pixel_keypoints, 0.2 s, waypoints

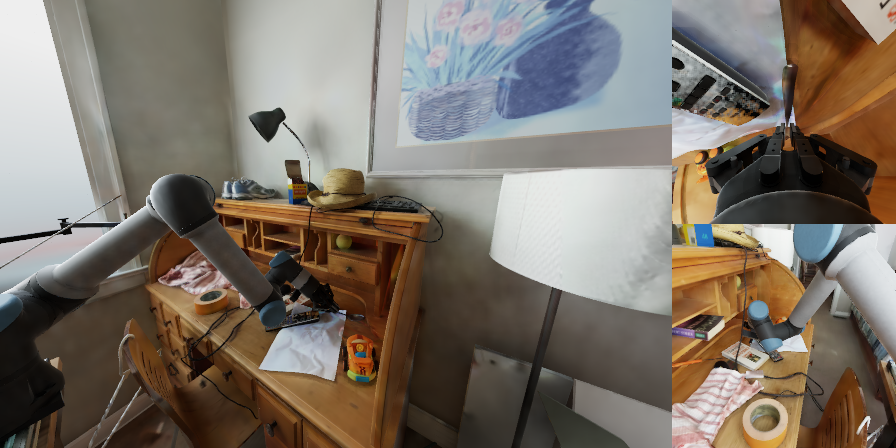R -7 327 736, 74 67 7, 30 -42 85, 9. Camera 509, 0 -98 -21

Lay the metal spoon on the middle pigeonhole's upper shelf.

R476599506498631512499625498
